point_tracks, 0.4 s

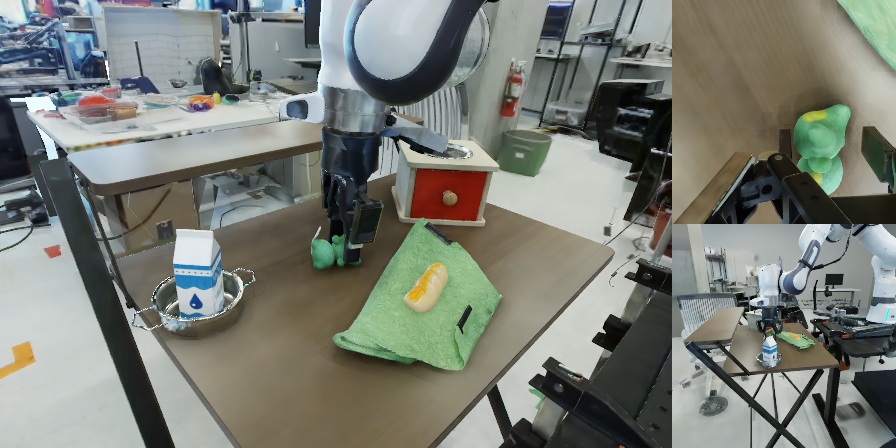R 11 31 568, -5 89 44, 36 43 -83, 54. Camera 312, 5 -89 -46
0: (349.6, 163.9, 0.515)
1: (334.4, 234.1, 0.599)
2: (354.4, 259.5, 0.537)

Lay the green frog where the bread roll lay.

0: (348.4, 167.4, 0.518)
1: (333.6, 236.0, 0.603)
2: (353.4, 261.7, 0.542)
